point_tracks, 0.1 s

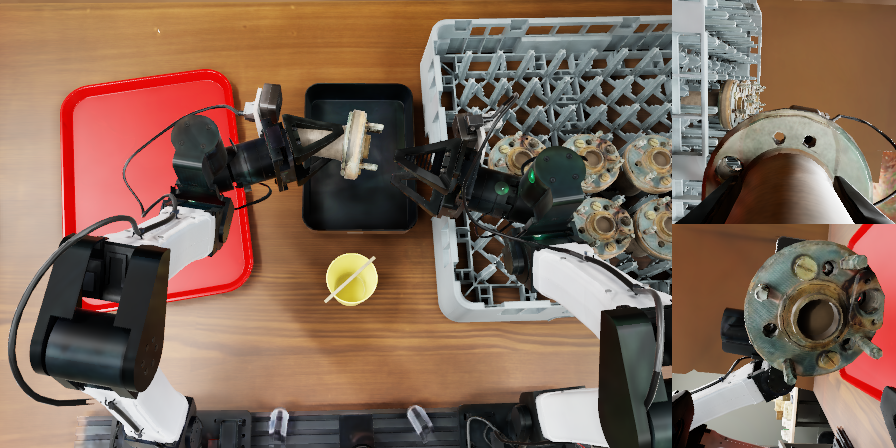R 86 -71 737, -96 -26 11, 5 21 98, 95. L -4 -114 770, 95 -28 12, 1 -34 -94, 46. Camera 909, 0 -30 -95
0: (493.0, 193.5, 0.724)
1: (405.1, 155.2, 0.681)
2: (399.5, 182.1, 0.793)
10: (247.5, 163.8, 0.756)
11: (333.3, 128.3, 0.739)
12: (332.9, 151.7, 0.801)

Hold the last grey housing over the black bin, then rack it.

0: (483.3, 198.4, 0.742)
1: (398.2, 159.4, 0.697)
2: (390.3, 193.6, 0.807)
10: (247.5, 163.3, 0.755)
11: (333.4, 136.2, 0.759)
12: (333.3, 143.3, 0.778)
